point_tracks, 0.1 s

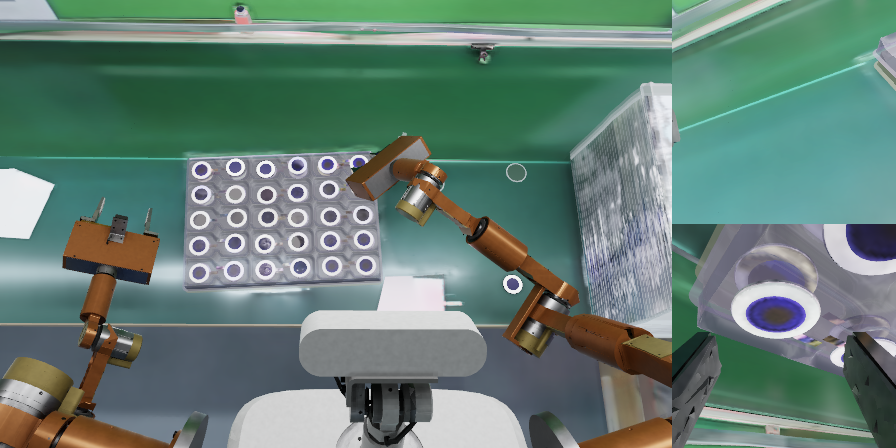R 63 -131 1251, -37 -16 91, -76 61 -21, 43. L -424 -29 1157, 0 -77 63, 93 23 28, 84. Camera 1214, 2 -32 -95
0: (390.5, 167.6, 1.141)
1: (375.9, 155.5, 1.257)
2: (354.3, 172.4, 1.244)
10: (111.2, 258.0, 1.081)
11: (152.2, 215.7, 1.172)
12: (98.8, 203.5, 1.142)

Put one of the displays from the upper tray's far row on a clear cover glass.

0: (390.7, 167.7, 1.145)
1: (375.5, 155.6, 1.260)
2: (354.1, 172.4, 1.247)
10: (110.4, 257.2, 1.080)
11: (151.4, 214.9, 1.170)
12: (98.0, 202.7, 1.141)
